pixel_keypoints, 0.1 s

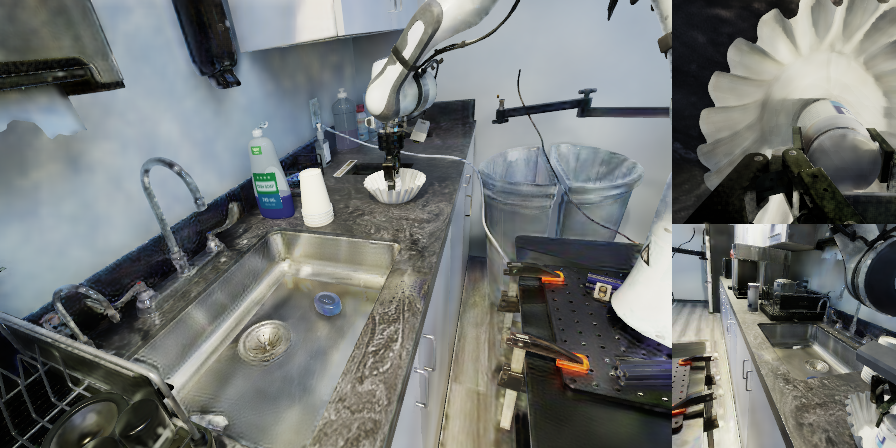R 173 -116 988, 14 87 48, -33 50 -80, 49. Camera 430, -14 -87 -47

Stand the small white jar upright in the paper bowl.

R555384500560434508554452492
